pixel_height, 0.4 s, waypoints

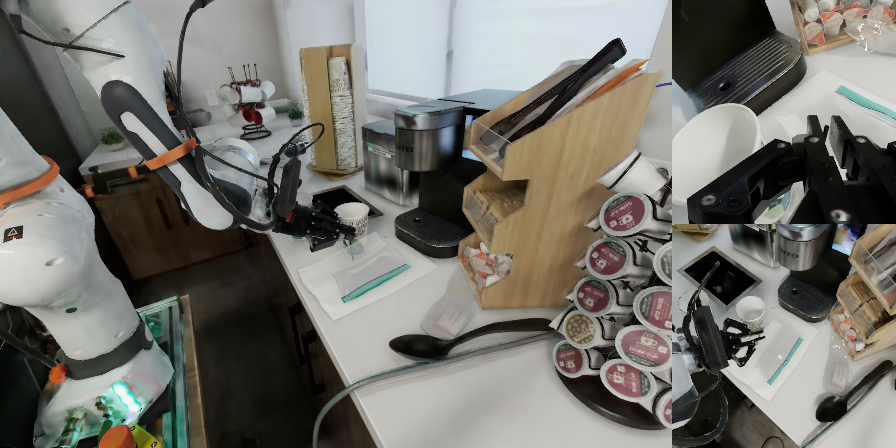R -6 373 625, 89 43 12, -5 35 -93, 14. Camera 477, -5 49 87, 100 9 0

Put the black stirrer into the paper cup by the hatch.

R350233102500500501486
